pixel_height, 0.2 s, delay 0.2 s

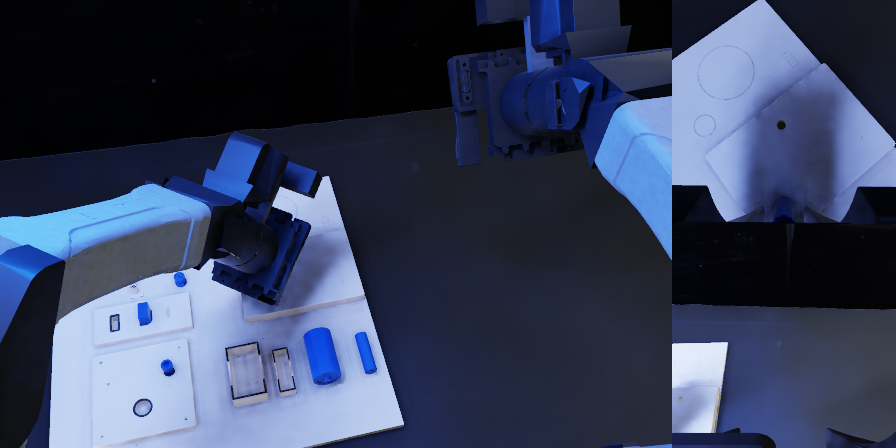R 167 497 496, -15 68 72, 98 1 20, 74. L -89 688 439, 21 87 43, 90 0 -44, 34. Camera 725, 0 78 62, 100 0 0

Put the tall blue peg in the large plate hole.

R496149228500500500500 L264293039501500500499
